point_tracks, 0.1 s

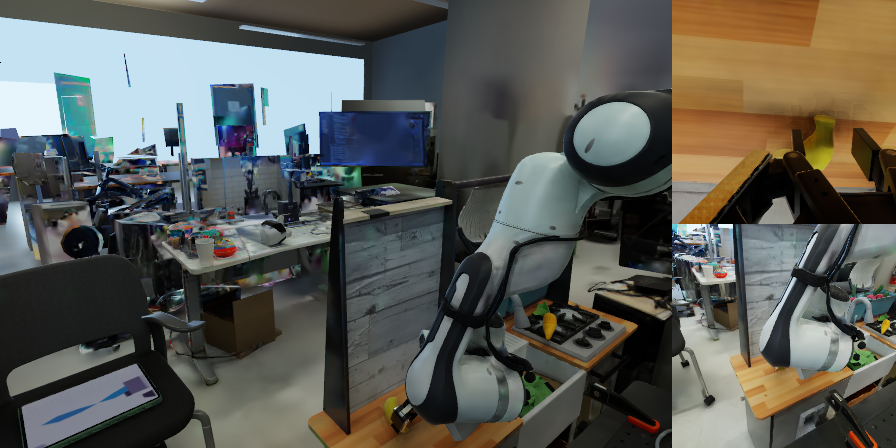R 145 421 805, -28 80 53, -73 18 -66, 38. Camera 636, 0 -97 -25
0: (427.3, 389.8, 0.742)
1: (412.2, 414.7, 0.824)
2: (395.5, 428.9, 0.786)

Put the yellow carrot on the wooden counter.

0: (427.9, 388.8, 0.741)
1: (412.8, 414.0, 0.824)
2: (396.1, 428.1, 0.786)
